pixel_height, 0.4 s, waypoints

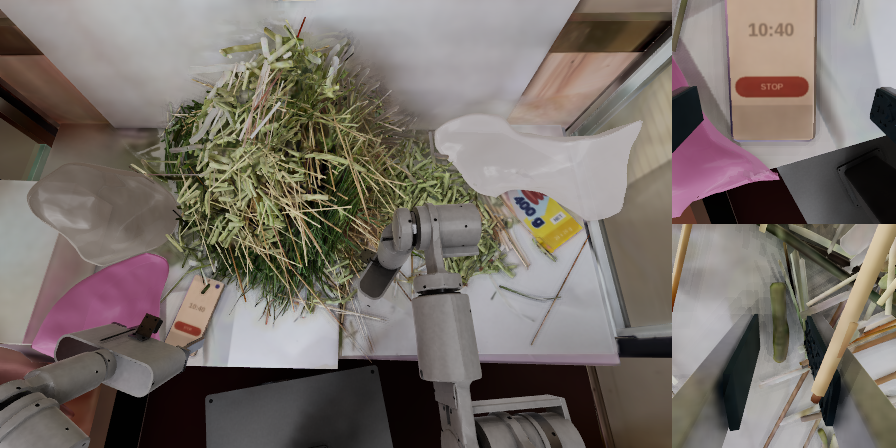R 75 758 156, 0 100 -1, 57 1 82, 24. L -341 701 35, 10 96 28, 95 0 -31, 94. Base. Camera 776, -3 94 35, 100 3 0

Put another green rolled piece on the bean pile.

R381280011500500500494 L175335075500500500500 B500500500
